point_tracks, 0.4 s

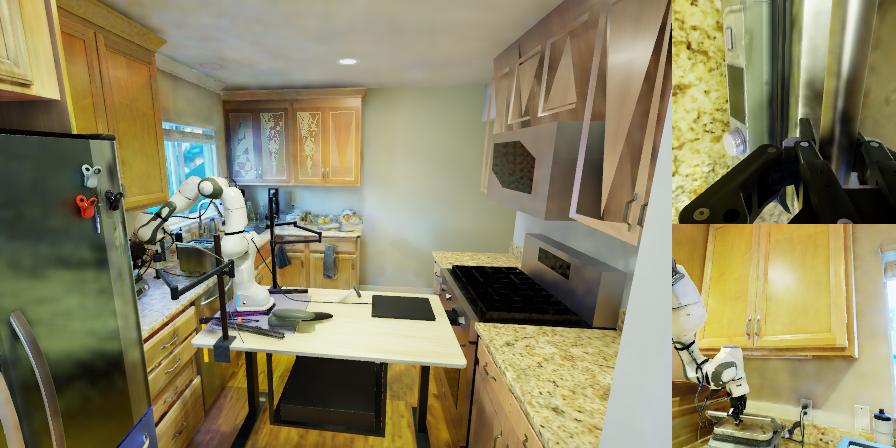R -1120 255 1721, -38 92 13, -92 -36 -16, 20. Camera 772, 0 -98 -20
0: (136.0, 251.1, 1.706)
1: (133.2, 272.3, 1.725)
2: (125.7, 269.9, 1.718)

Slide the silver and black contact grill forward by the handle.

0: (144.2, 249.4, 1.698)
1: (140.3, 270.1, 1.719)
2: (136.5, 268.9, 1.716)
